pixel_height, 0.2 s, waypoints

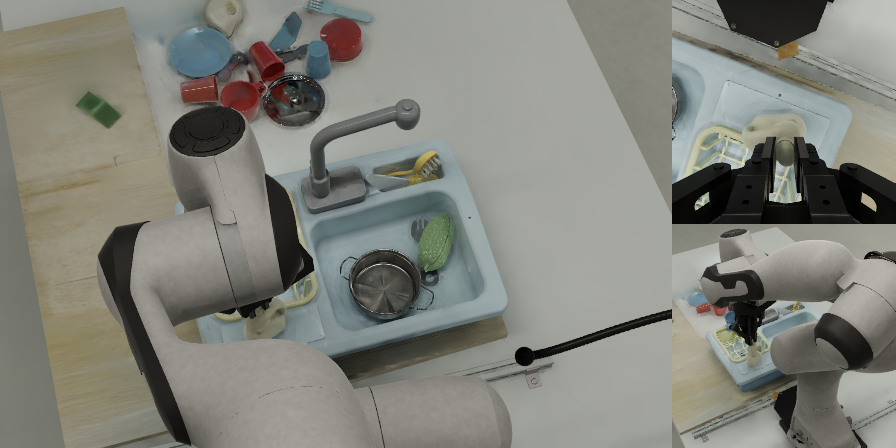R -96 1081 471, 6 100 -8, -81 0 -59, 13. Camera 1294, 0 88 47, 100 0 0

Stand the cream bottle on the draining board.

R255305207500499500488
